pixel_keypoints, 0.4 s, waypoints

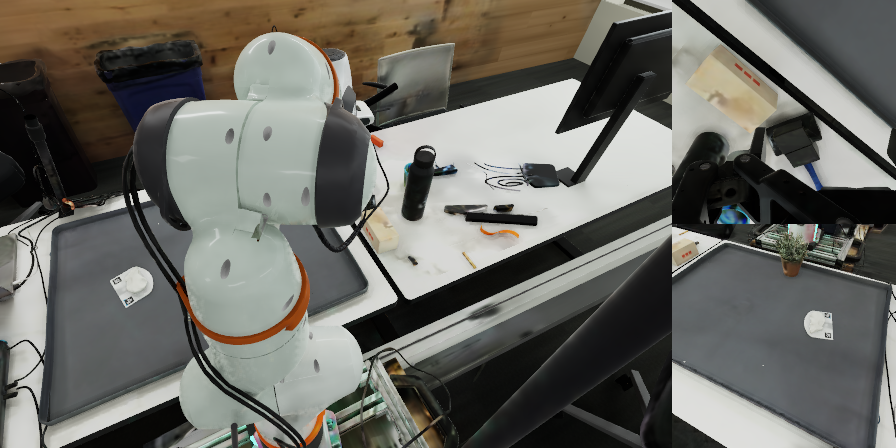R 7 -126 972, 7 58 81, -90 -31 30, 88. Camera 879, 1 -67 -74

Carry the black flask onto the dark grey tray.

R561335523574403510548378528
